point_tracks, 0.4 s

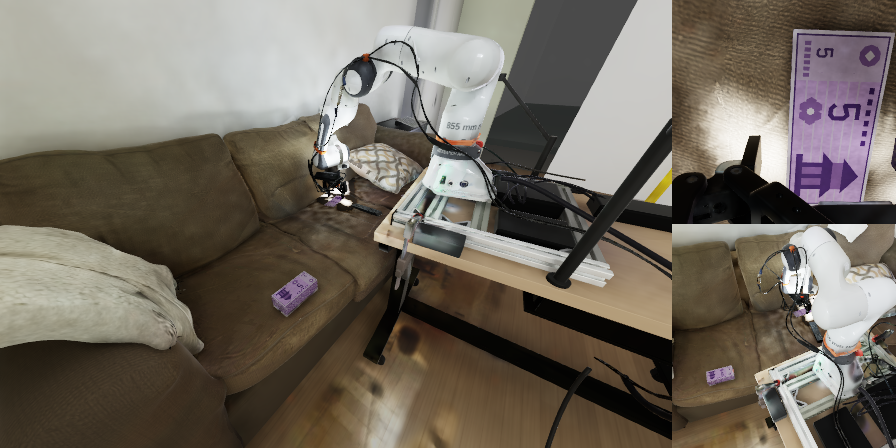R 0 -152 1327, 11 84 54, -86 -19 47, 87. Camera 779, 0 -83 -56
0: (333.7, 178.1, 1.263)
1: (344.2, 199.0, 1.301)
2: (328.2, 196.5, 1.352)

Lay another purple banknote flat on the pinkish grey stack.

0: (332.4, 180.6, 1.272)
1: (342.6, 201.6, 1.306)
2: (326.9, 199.0, 1.359)
